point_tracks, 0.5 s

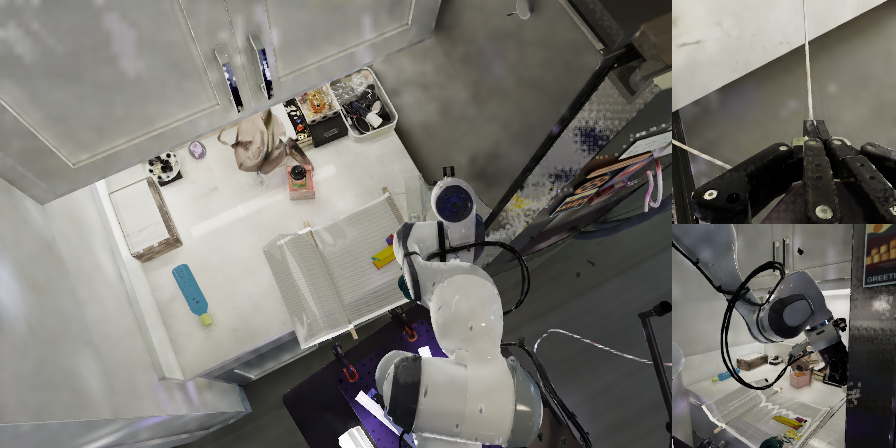R 289 -85 1310, 19 -14 97, -11 -99 -12, 3. Camera 1379, 0 -34 -94
0: (450.9, 194.5, 1.194)
1: (449.9, 195.2, 1.312)
2: (449.1, 186.2, 1.309)

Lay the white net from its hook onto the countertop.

0: (450.2, 195.5, 1.193)
1: (449.3, 196.0, 1.311)
2: (448.5, 187.1, 1.308)
